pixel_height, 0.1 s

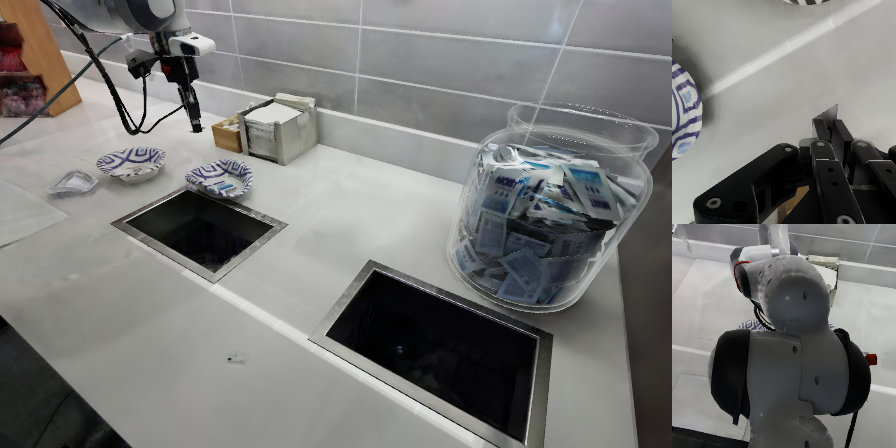R -346 314 812, 3 100 2, -48 -1 88, 10. Camera 395, 1 60 80, 100 -2 0

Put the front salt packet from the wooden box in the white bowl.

R173129090502500499490
